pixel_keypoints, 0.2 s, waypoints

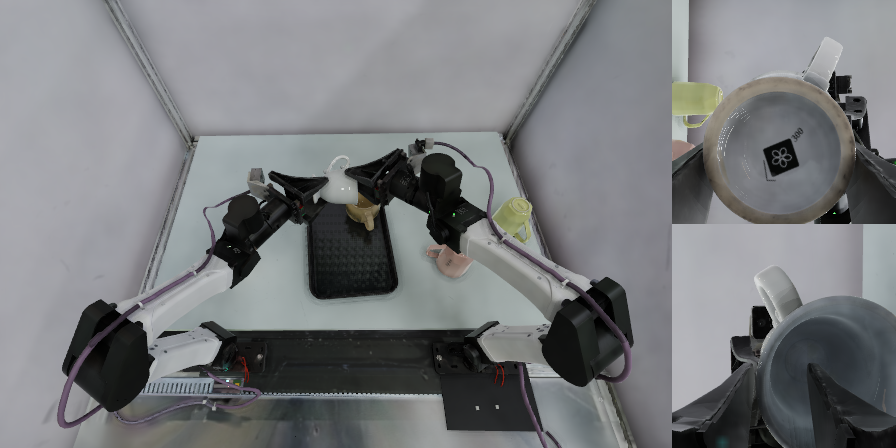R 38 -104 697, -74 -48 47, 19 52 83, 30. L -32 -76 717, 64 -66 40, -1 -53 -85, 65. Camera 854, -2 -51 -86

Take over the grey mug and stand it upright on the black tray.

R562458494515410495517430489 L448503500485440524487458477
